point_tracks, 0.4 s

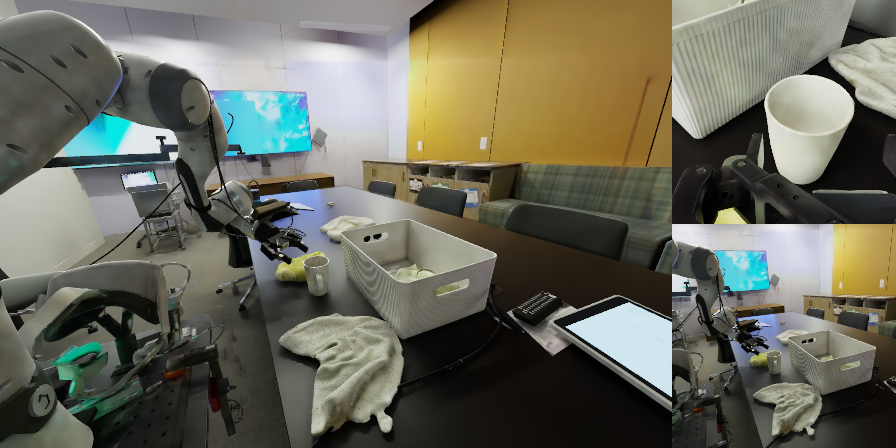R -117 103 782, 82 50 -28, -46 28 -84, 89. Camera 445, -5 -95 -30
0: (271.7, 236.8, 0.815)
1: (309.0, 249.7, 0.828)
2: (289.2, 263.1, 0.736)

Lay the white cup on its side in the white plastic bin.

0: (281.8, 244.6, 0.814)
1: (319.1, 257.3, 0.827)
2: (300.4, 271.9, 0.735)
